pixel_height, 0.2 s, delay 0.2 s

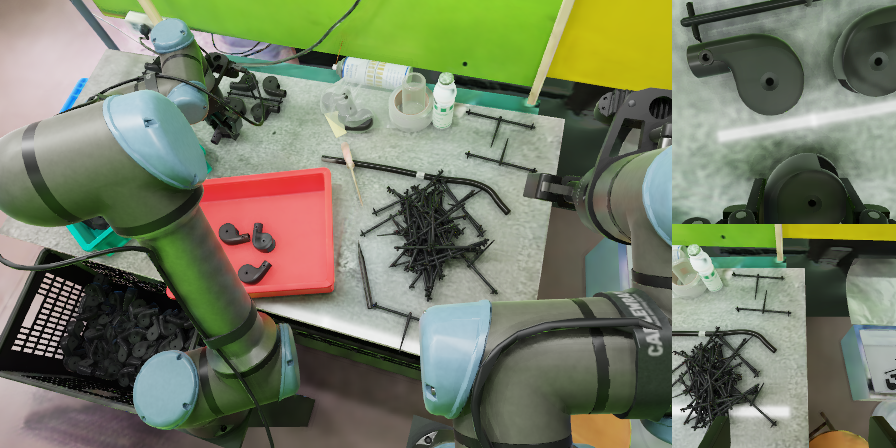R 222 545 251, 13 89 44, 96 0 -28, 88. L -409 930 664, 0 100 -1, 89 0 -45, 49. Camera 957, -13 91 39, 99 15 0

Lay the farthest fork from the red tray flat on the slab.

L228134017500500500460
